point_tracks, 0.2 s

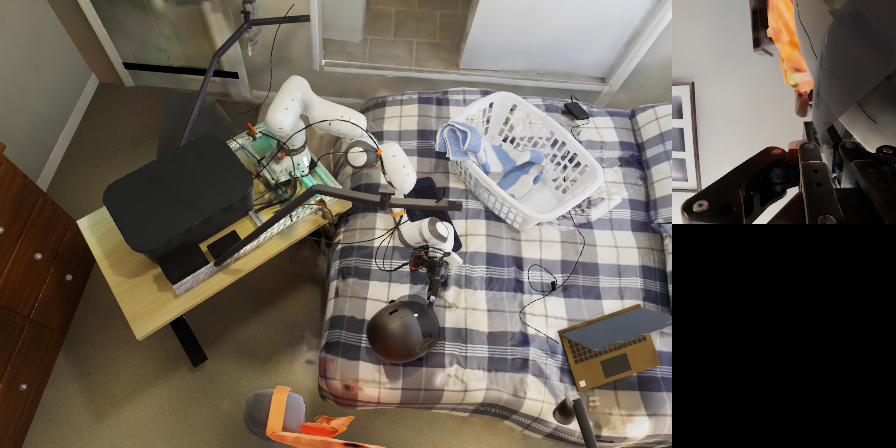R 339 291 1601, -27 80 -53, -2 54 84, 6. Camera 1642, 0 -47 -88
0: (435.8, 276.1, 1.665)
1: (431.5, 303.7, 1.590)
2: (430.0, 306.6, 1.612)

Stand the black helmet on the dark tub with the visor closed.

0: (436.8, 274.1, 1.649)
1: (432.1, 302.3, 1.578)
2: (430.9, 304.5, 1.595)
